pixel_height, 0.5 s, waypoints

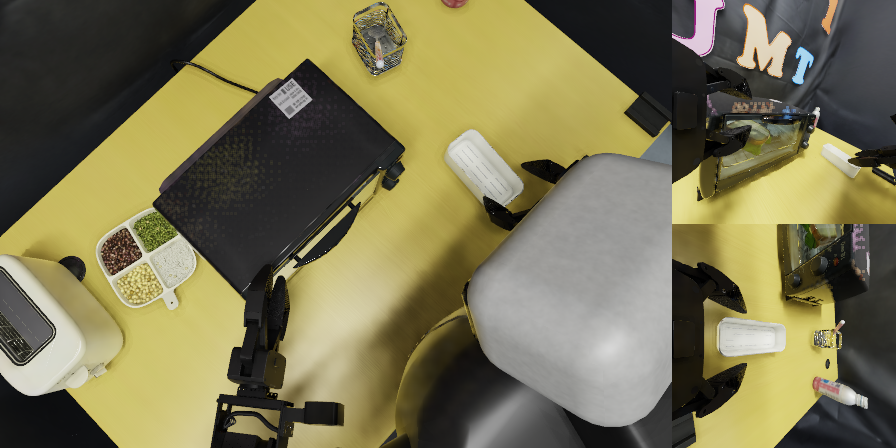R 308 943 242, -47 68 57, 77 0 64, 92. L -94 791 53, 12 22 97, 24 94 -24, 50. Camera 1001, 0 99 17, 100 0 0

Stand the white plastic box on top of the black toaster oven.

R484172033500501501460 L274276210500500500499
